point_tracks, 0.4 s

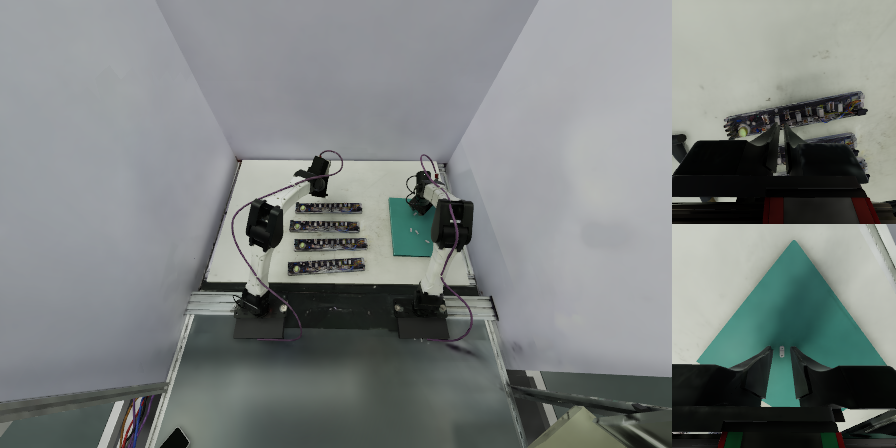R 388 -64 1108, 34 18 92, 67 64 -37, 26. L -65 -138 1081, 13 -7 99, 98 15 -12, 5. Camera 967, -1 -50 -86
0: (417.4, 203.9, 0.997)
1: (414.1, 207.4, 1.116)
2: (421.8, 213.5, 1.099)
10: (316.2, 192.7, 0.963)
11: (324.5, 194.5, 1.080)
12: (319.2, 193.8, 1.083)

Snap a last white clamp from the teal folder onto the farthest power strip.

0: (417.2, 205.4, 1.001)
1: (413.7, 209.0, 1.121)
2: (421.6, 215.2, 1.103)
10: (315.2, 197.5, 0.977)
11: (322.4, 201.0, 1.095)
12: (317.3, 200.3, 1.097)
